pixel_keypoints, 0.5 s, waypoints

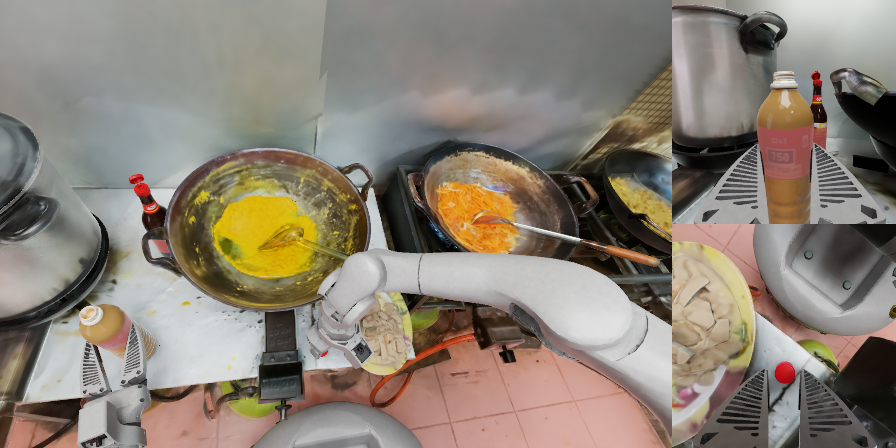R -30 313 824, -15 56 81, -71 51 -48, 41. L -449 226 655, -39 -76 52, 91 -25 33, 66. Camera 885, 14 -56 -81

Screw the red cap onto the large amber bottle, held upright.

R494666515497673515478700511 L281758500291660490266672510
